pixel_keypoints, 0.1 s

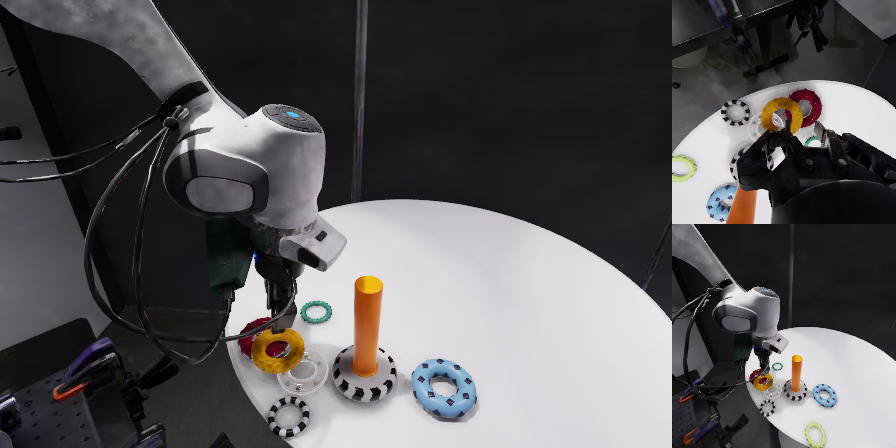R -102 155 597, -16 80 58, -30 -60 75, 48. Camera 503, 0 -88 -48

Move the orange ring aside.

R445571511443674507436622512
